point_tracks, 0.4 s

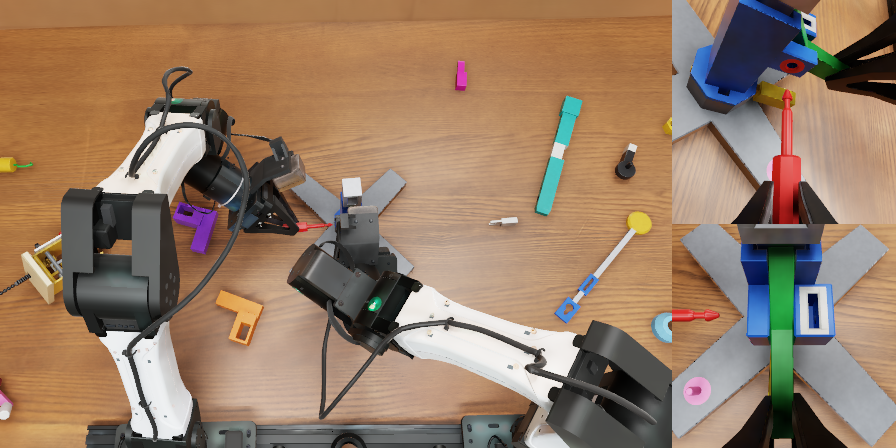R 30 48 854, -5 -31 95, 100 -9 2, 10. L -69 1 859, 73 48 49, 10 63 -77, 13. Camera 913, 0 -34 -94
0: (363.5, 289.6, 0.740)
1: (346.2, 256.8, 0.854)
2: (365.9, 255.0, 0.854)
10: (224.5, 183.2, 0.800)
11: (290.4, 231.8, 0.846)
12: (289.7, 217.8, 0.872)

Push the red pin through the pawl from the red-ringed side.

0: (363.8, 289.2, 0.738)
1: (349.0, 255.3, 0.851)
2: (362.3, 254.2, 0.852)
10: (232.3, 183.0, 0.802)
11: (298.4, 228.5, 0.850)
12: (298.0, 220.0, 0.866)
